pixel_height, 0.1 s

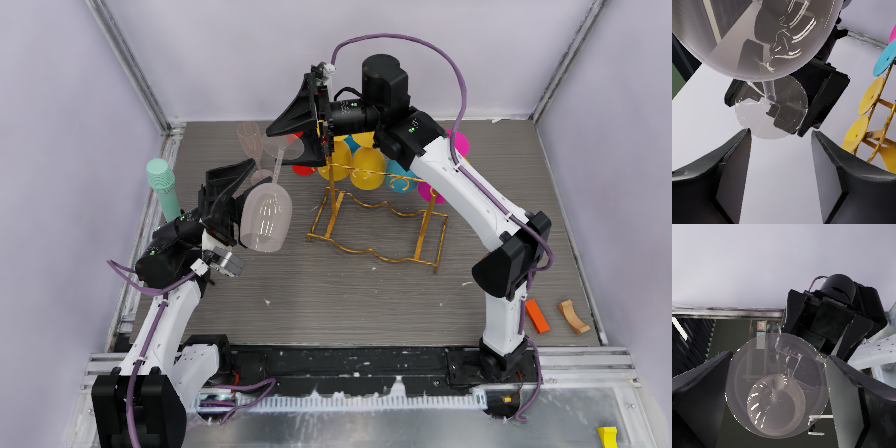R -104 505 439, -99 1 -14, 1 100 3, 69. L -140 534 393, 88 -41 25, 44 90 -6, 45. Camera 965, -2 87 50, 100 2 0

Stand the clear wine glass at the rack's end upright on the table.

R280142457493498498459 L262173438502502502501
